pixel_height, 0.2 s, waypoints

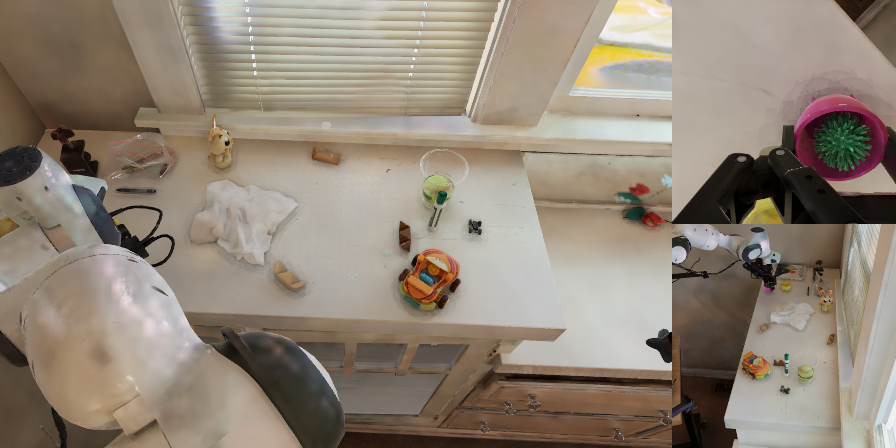R -427 740 411, -12 98 13, -77 -1 -64, 59. Camera 775, 0 82 57, 100 0 0

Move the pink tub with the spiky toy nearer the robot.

R106271034503503501460
